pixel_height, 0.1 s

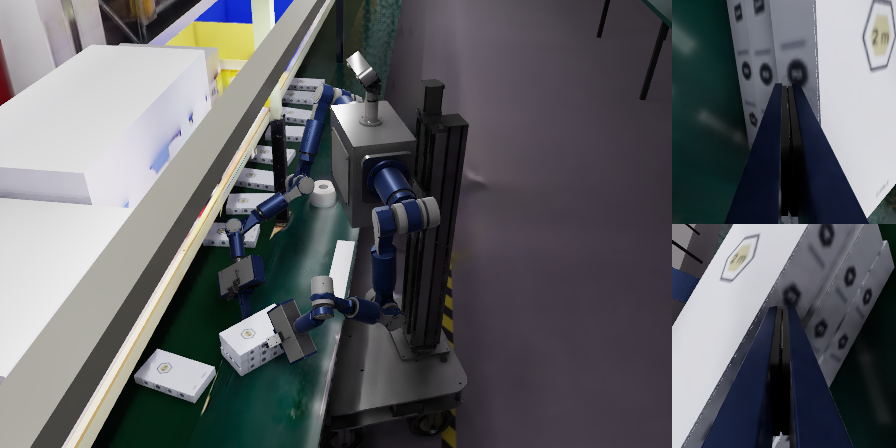R -261 1227 1304, 20 49 -85, -77 61 18, 0. L -180 1227 1203, -49 76 42, -43 -63 65, 0. Base. Camera 1305, 0 56 83, 100 0 0

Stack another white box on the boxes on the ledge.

R246318076500500500500 L272344078500501500500 B500500500
